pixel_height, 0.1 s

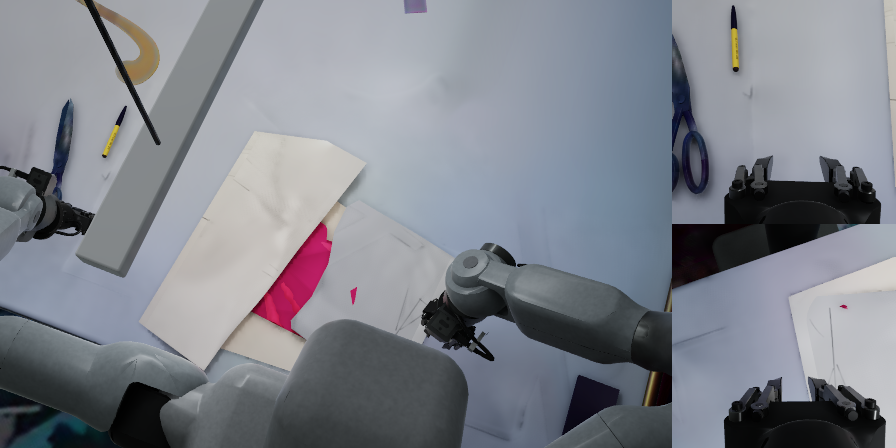R 183 1407 282, -7 99 -9, -79 0 61, 32. L -473 1462 535, 22 93 30, 92 -9 -39, 55. Camera 1542, 0 94 34, 100 0 0

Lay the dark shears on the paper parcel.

R438339136500500500501 L078199077500495504501
